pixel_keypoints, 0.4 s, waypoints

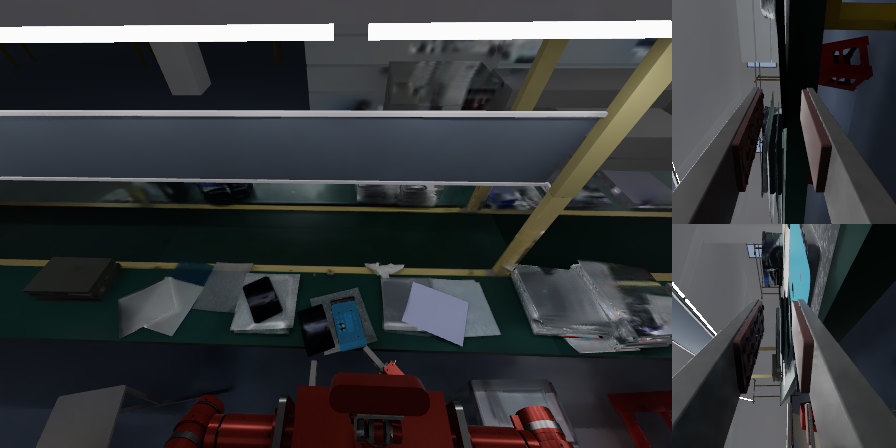R 119 488 1046, -64 -54 55, 3 69 72, 16. L -84 542 1043, 5 -73 68, 1 69 73, 22. Camera 1137, -2 -68 -74

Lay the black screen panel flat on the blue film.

R555729491532686488531693496 L475766500479712496478709504
